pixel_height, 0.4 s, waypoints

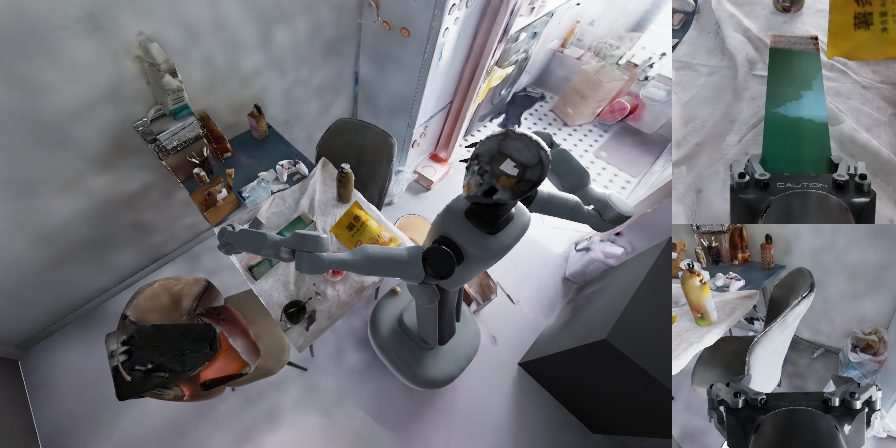R 585 982 1021, -73 57 38, 46 -1 89, 101. L -244 1136 626, 36 85 37, 72 -1 -69, 72. Camera 1201, 0 84 54, 100 0 0

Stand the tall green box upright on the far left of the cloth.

L278243081501500500460
